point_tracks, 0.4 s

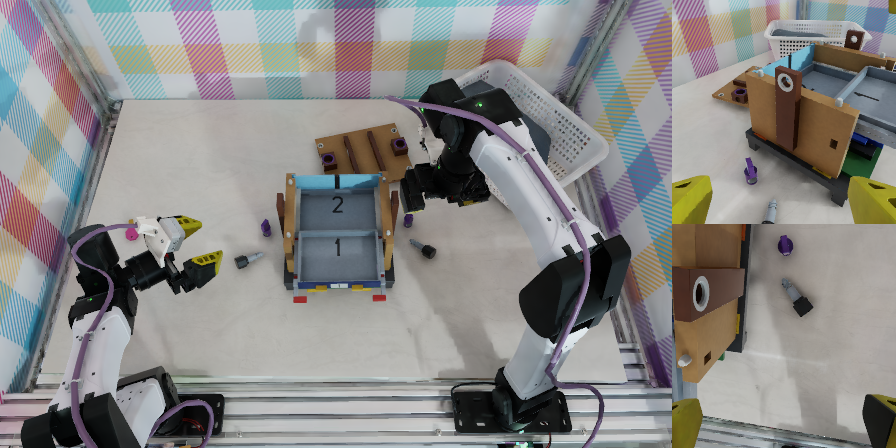R 175 -35 874, -5 43 90, 98 -14 13, 80. L -226 30 884, 78 -42 46, 61 68 -41, 69. Camera 967, -1 -50 -87
0: (456.1, 166.8, 0.766)
1: (409.6, 207.9, 0.868)
2: (465.1, 200.0, 0.881)
10: (140.3, 272.8, 0.828)
11: (219.4, 259.0, 0.866)
12: (193.9, 223.7, 0.902)

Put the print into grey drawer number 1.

0: (507.2, 168.5, 0.757)
1: (463.3, 190.1, 0.880)
2: (519.3, 214.6, 0.855)
10: (139.8, 272.5, 0.826)
11: (219.3, 258.8, 0.864)
12: (193.5, 223.2, 0.900)
